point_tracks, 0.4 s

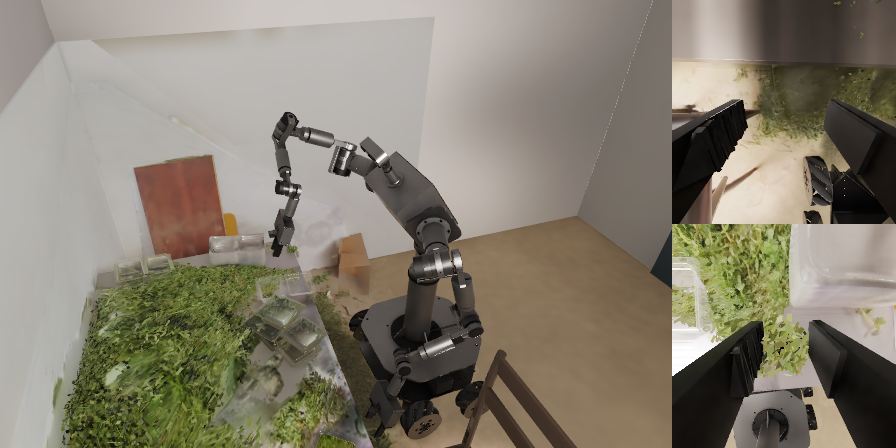R -252 110 1929, -34 82 46, -24 -55 80, 38. L 144 760 1744, -33 84 43, -34 -53 78, 72. Base. Camera 1273, 0 -83 -56
0: (284.1, 227.0, 1.873)
1: (276.7, 254.5, 1.906)
2: (274.9, 246.2, 1.952)
10: (385.8, 403.1, 1.693)
11: (369.3, 414.2, 1.780)
12: (379.0, 435.2, 1.708)
base: (0.000, 0.000, 0.000)

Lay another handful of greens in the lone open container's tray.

0: (284.3, 227.3, 1.866)
1: (276.7, 254.8, 1.899)
2: (274.9, 246.9, 1.943)
10: (385.9, 403.1, 1.693)
11: (369.3, 414.2, 1.780)
12: (379.1, 435.3, 1.708)
base: (0.000, 0.000, 0.001)
